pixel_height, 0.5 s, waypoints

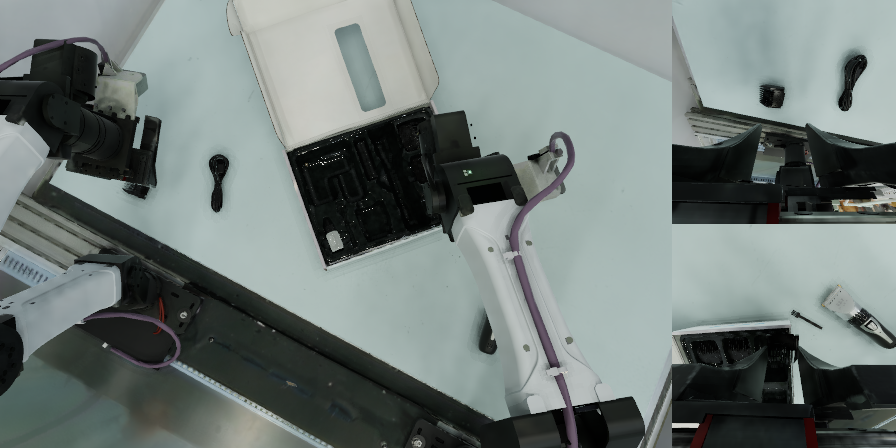R 198 664 137, 52 84 16, 27 2 -96, 45. L -334 668 194, 1 99 14, 98 2 -18, 71. Camera 757, 0 99 17, 100 0 0

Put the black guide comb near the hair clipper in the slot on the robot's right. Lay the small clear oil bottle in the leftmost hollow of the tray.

R454196101497498496489 L127169073502508497501
